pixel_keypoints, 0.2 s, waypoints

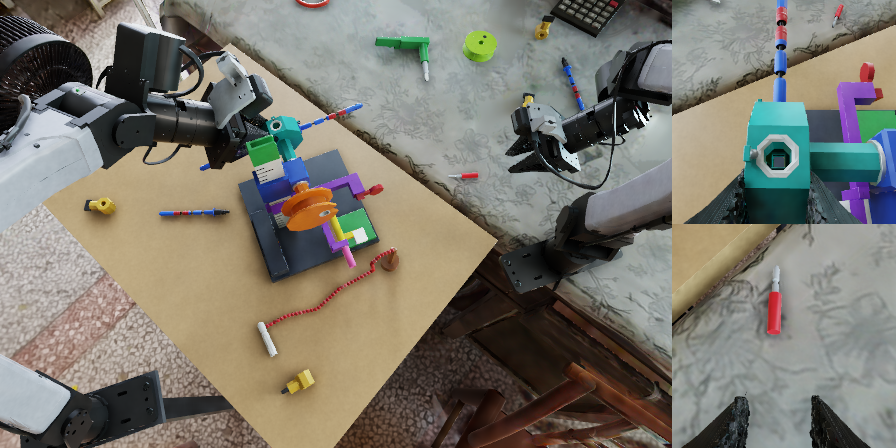R 318 -113 743, -62 30 72, 0 -92 39, 32. L -103 -134 621, 74 -3 68, 35 87 -35, 26. Camera 709, -2 -37 -93

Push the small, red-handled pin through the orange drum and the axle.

R738368505668426499664391495 L356343486436382500427349497
